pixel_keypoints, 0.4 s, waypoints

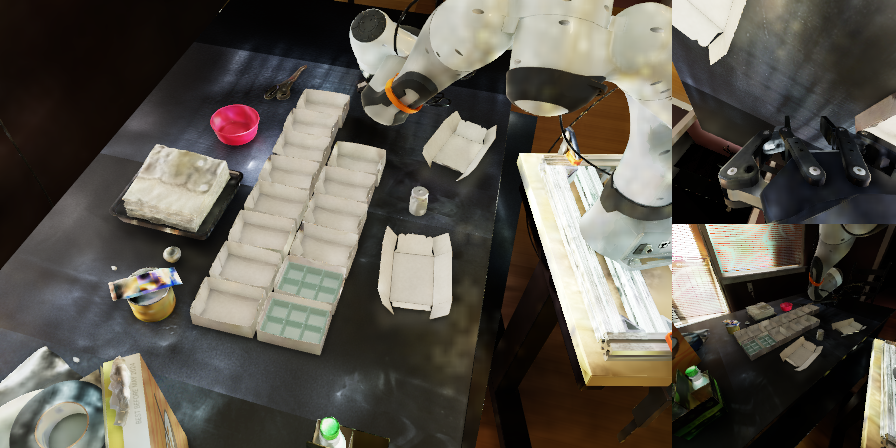R 132 -324 1361, 22 14 97, -95 25 18, 44. Camera 916, 0 -65 -76

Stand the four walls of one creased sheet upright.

R618257490622304493603328465
